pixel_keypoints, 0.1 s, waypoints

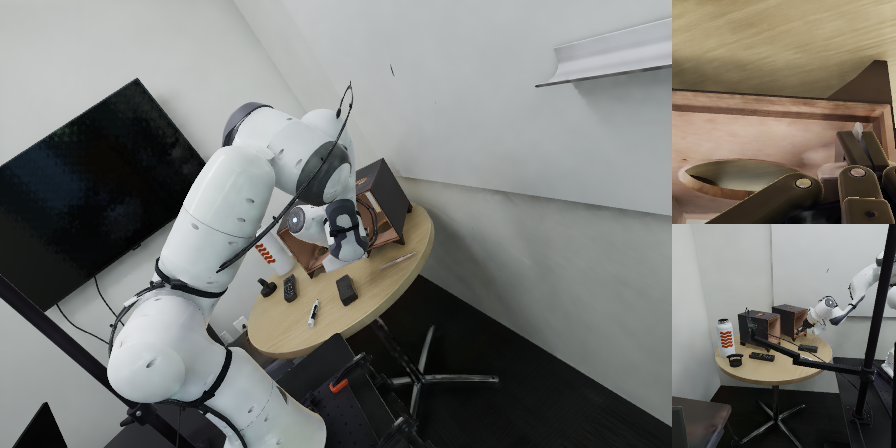R 86 65 1235, 55 22 81, -81 40 44, 4. Camera 579, -54 -77 -34

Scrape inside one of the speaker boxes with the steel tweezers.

R509522508530532509526534506
